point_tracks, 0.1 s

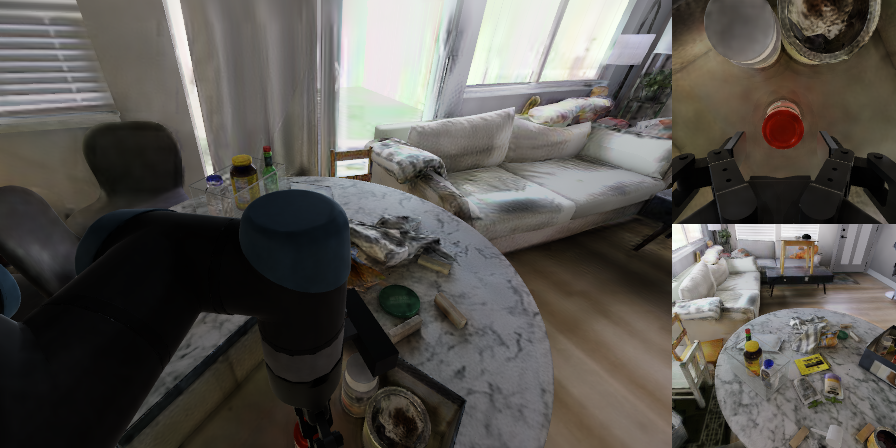R -35 242 366, -3 83 55, 42 51 -75, 63. Camera 494, 2 -83 -56
0: (305.1, 364.3, 0.299)
1: (297.1, 388.2, 0.397)
2: (320.7, 456.1, 0.335)

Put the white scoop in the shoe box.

0: (285.2, 338.9, 0.299)
1: (283.1, 368.7, 0.397)
2: (301.6, 433.9, 0.334)
